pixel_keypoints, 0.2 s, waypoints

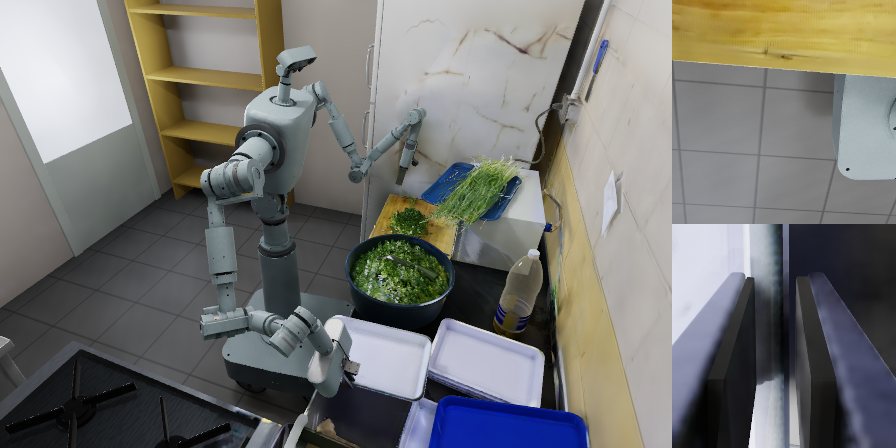R 29 400 1029, 30 69 66, -31 73 -61, 10. L 296 -214 1854, -17 80 58, -24 54 -81, 88. Base. Head -17 49. Camera 1045, 0 -83 -56

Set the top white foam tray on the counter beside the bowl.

R486711526502736522500748527 L571396500563439500565423500 B500500499
